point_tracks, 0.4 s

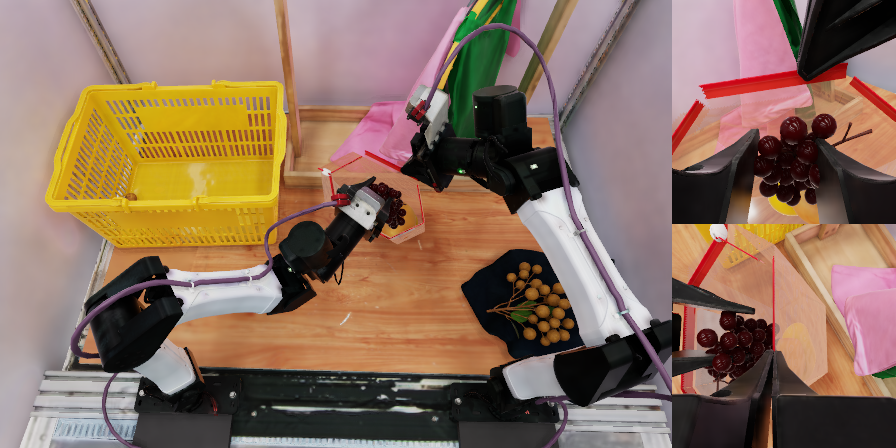R 120 -97 797, -73 -16 66, 51 -77 37, 1. L 80 -62 830, 61 -77 21, 79 59 -13, 42. Camera 971, -1 -51 -86
0: (471.5, 173.7, 0.717)
1: (403.7, 171.8, 0.793)
2: (409.5, 162.7, 0.801)
10: (340.2, 241.6, 0.805)
11: (395.3, 199.6, 0.826)
12: (367.3, 179.3, 0.834)

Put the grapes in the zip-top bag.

0: (471.5, 173.6, 0.717)
1: (403.9, 171.5, 0.793)
2: (409.3, 162.9, 0.800)
10: (337.2, 244.4, 0.813)
11: (390.6, 202.3, 0.836)
12: (364.5, 183.3, 0.844)
